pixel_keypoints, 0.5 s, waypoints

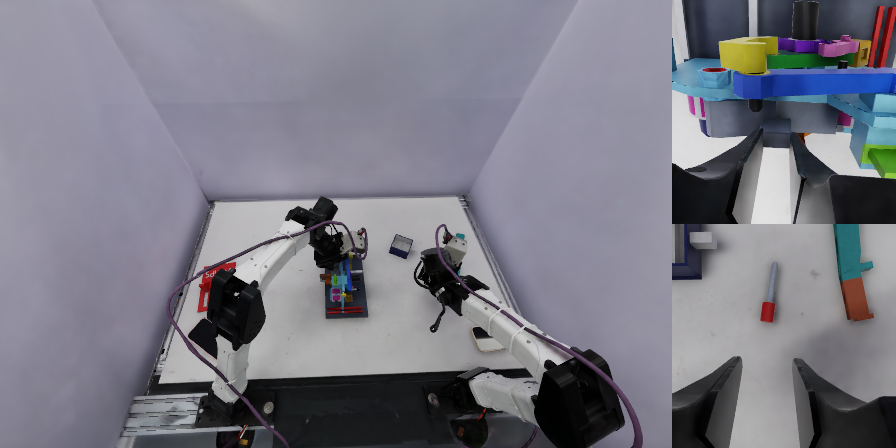R 307 156 831, 33 -16 93, 89 39 -25, 39. L -12 125 835, 48 53 70, 4 78 -62, 21. Camera 878, 0 -62 -79

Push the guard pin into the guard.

R578610598577580581596596572 L476532500497566504496553496
